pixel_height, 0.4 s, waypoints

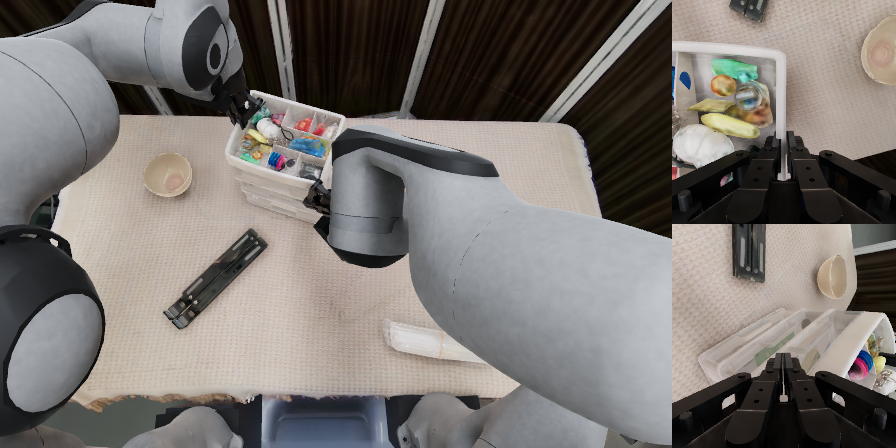R -45 667 309, -61 66 43, -53 -75 41, 1. L -198 619 475, 0 100 -1, -95 0 32, 5. Camera 842, 0 93 37, 100 -1 0

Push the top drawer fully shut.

R315199172502500497499 L240124214500499499495
